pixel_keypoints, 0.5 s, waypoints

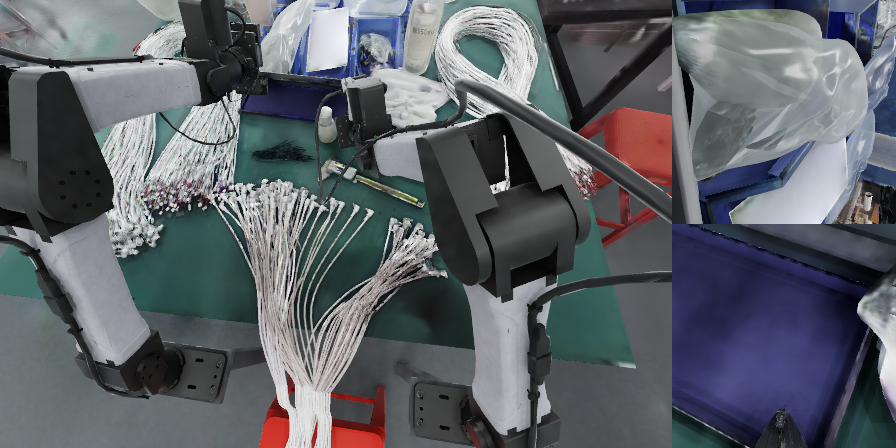R 40 -245 643, -16 -54 83, 97 -23 3, 0. L -168 -370 606, 20 -61 76, 3 -77 -63, 80. Camera 522, -6 -39 -92

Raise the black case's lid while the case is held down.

R530369507514351509522348509 L405259531423193500432270515
